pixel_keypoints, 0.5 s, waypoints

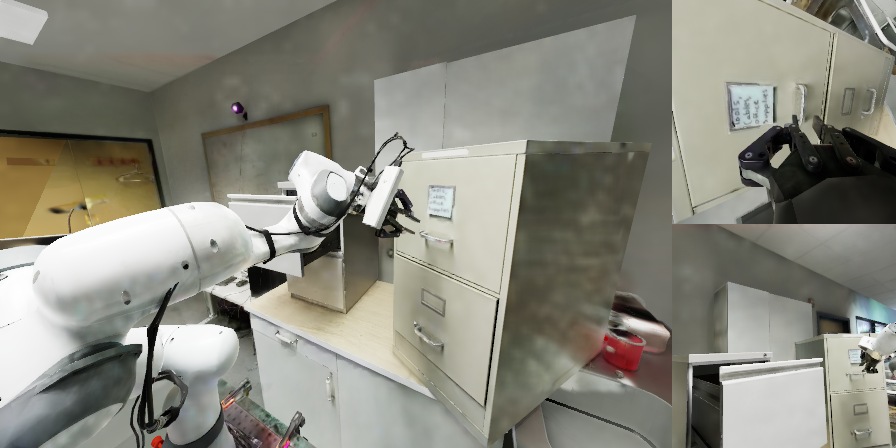R 204 4 632, 85 39 37, -41 91 -2, 31. Camera 734, -5 -97 -23

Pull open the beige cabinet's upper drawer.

R563495538597511537591532537
